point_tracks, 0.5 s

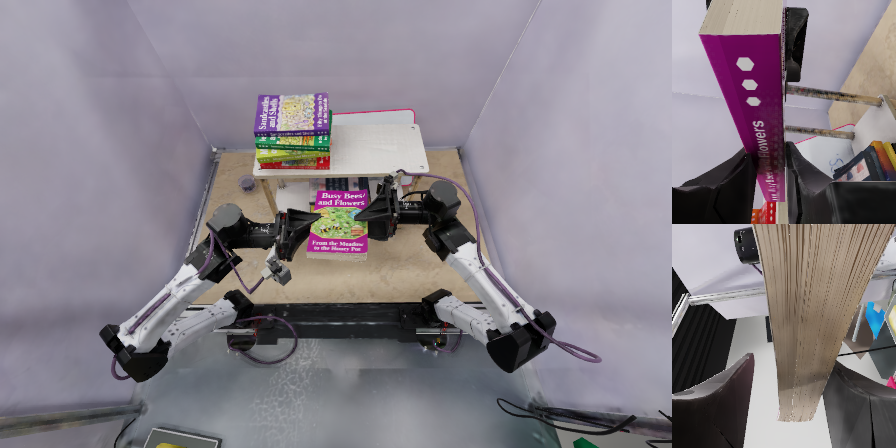R 52 -2 635, -100 -2 1, 0 63 78, 48. L -46 -4 652, 100 -3 3, 0 65 76, 21. Camera 952, -1 -49 -87
0: (410.7, 224.2, 0.633)
1: (359.7, 213.6, 0.608)
2: (357.7, 232.2, 0.661)
10: (265.7, 223.9, 0.649)
11: (317.0, 228.1, 0.668)
12: (316.1, 216.6, 0.636)

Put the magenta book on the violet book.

0: (424.5, 224.8, 0.636)
1: (374.1, 214.4, 0.612)
2: (371.2, 233.2, 0.664)
10: (265.2, 223.5, 0.646)
11: (316.5, 224.4, 0.656)
12: (315.9, 218.9, 0.640)
